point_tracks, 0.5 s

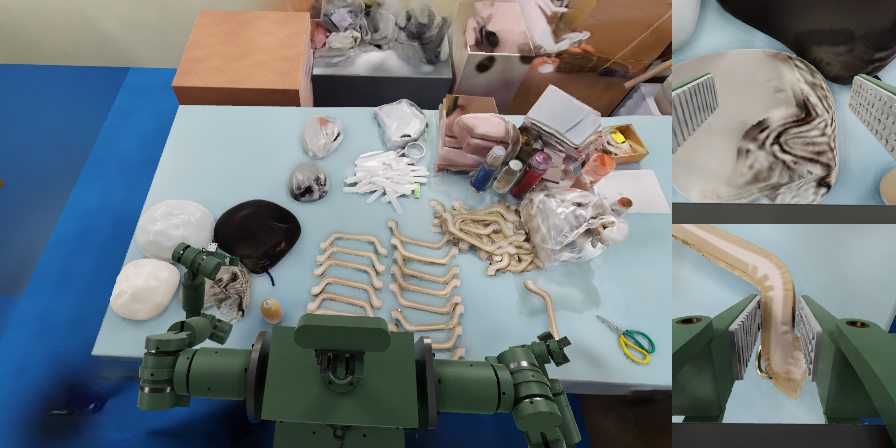R 726 413 1243, 46 25 85, 39 81 -45, 25. L -401 137 1313, 3 18 98, 100 6 -4, 85. Camera 1350, -1 -48 -88
0: (552.1, 347.6, 1.141)
1: (546.5, 340.0, 1.253)
2: (555.1, 352.7, 1.233)
10: (211.5, 259.6, 1.195)
11: (238.2, 263.2, 1.311)
12: (209.1, 261.3, 1.315)

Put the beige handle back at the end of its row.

0: (524.0, 324.6, 1.151)
1: (517.0, 316.3, 1.268)
2: (526.2, 325.4, 1.253)
